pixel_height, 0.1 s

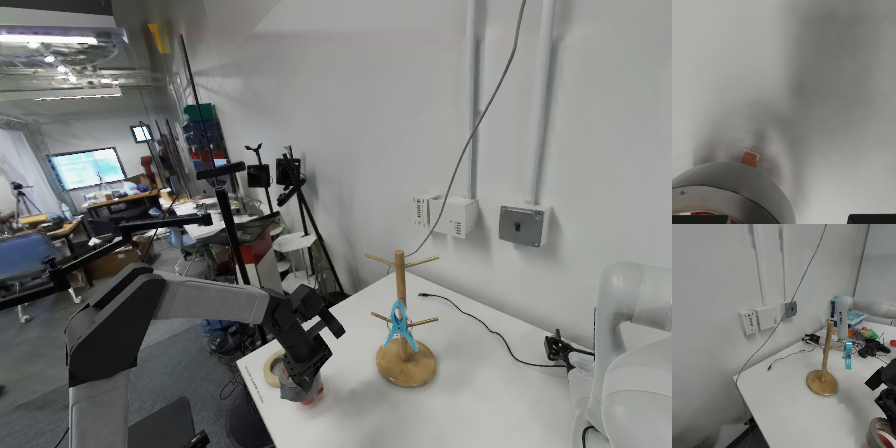R -148 553 462, 26 95 15, 48 1 -87, 13. Camera 641, -4 33 94, 99 13 0

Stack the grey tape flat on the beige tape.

R296372102505504496487
